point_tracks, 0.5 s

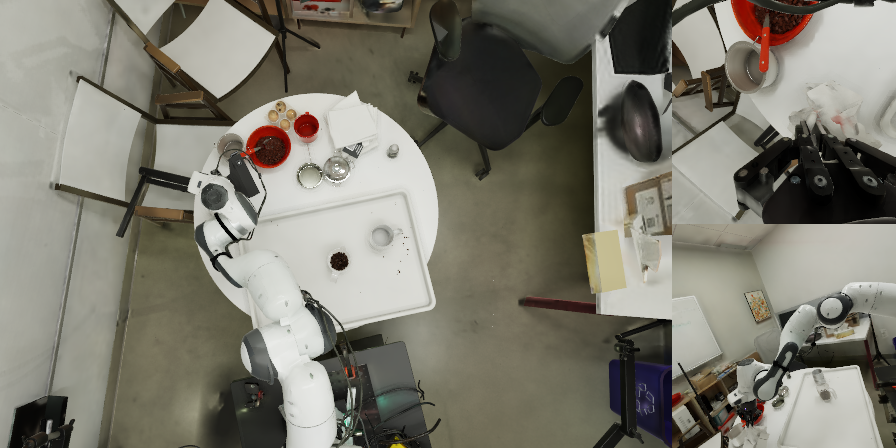R -374 -129 1387, -18 -18 97, 40 88 24, 13. Camera 1506, 0 -15 -99
0: (221.6, 189.3, 1.271)
1: (222.6, 181.3, 1.383)
2: (227.1, 190.0, 1.391)

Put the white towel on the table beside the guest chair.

0: (228.6, 196.4, 1.332)
1: (227.3, 183.3, 1.440)
2: (236.1, 200.3, 1.457)
